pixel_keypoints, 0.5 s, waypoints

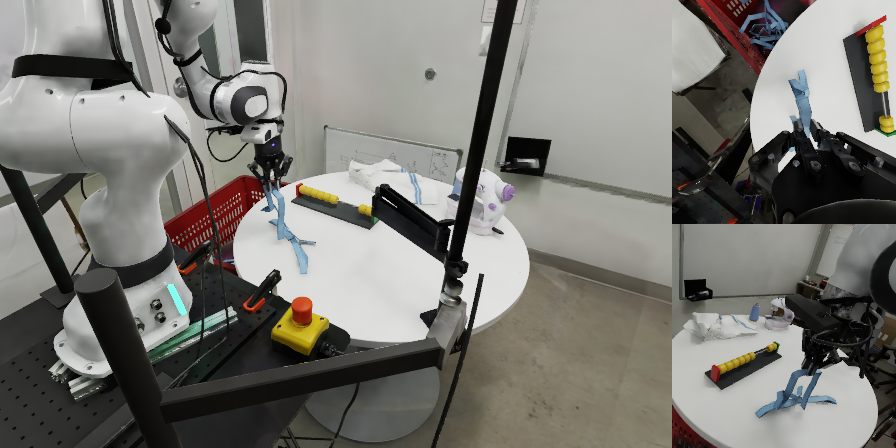R -180 -104 1118, 2 83 56, 87 -29 40, 19. Camera 687, 0 -84 -54

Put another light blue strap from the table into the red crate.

R426294426428364431434362426
